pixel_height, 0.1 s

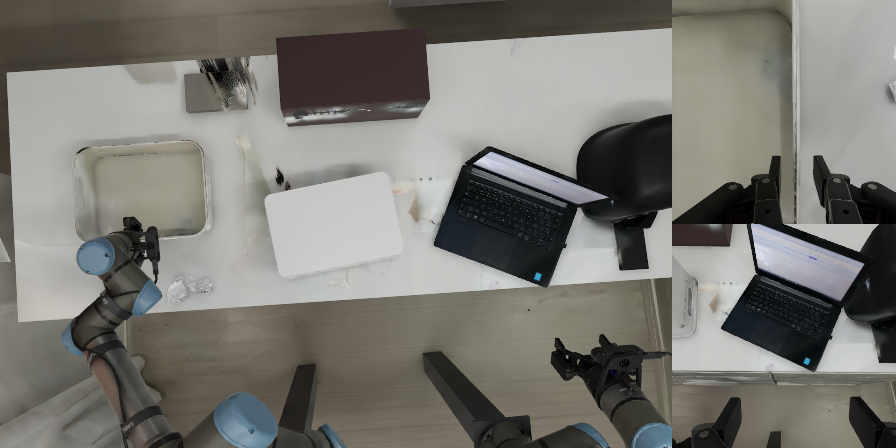R 508 1146 -198, -2 89 45, 100 -2 8, 88. L -510 1451 10, 0 99 11, 8 11 -99, 31. Camera 1552, 0 100 4, 100 0 0

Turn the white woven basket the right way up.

L142242145500500500501
